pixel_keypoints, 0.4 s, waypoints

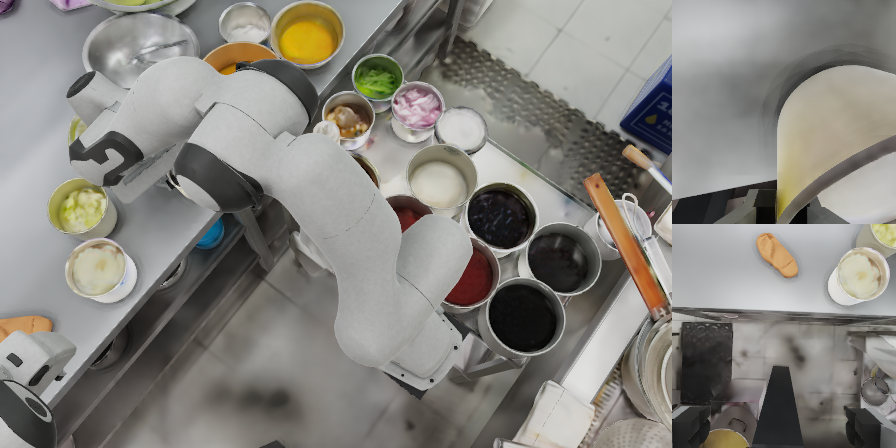R -441 258 913, 1 28 96, 59 -78 22, 78. L -343 -89 1306, 39 56 73, 75 -66 11, 6. Camera 1306, 0 -29 -96

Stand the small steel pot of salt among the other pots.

L303356452346410456327431452
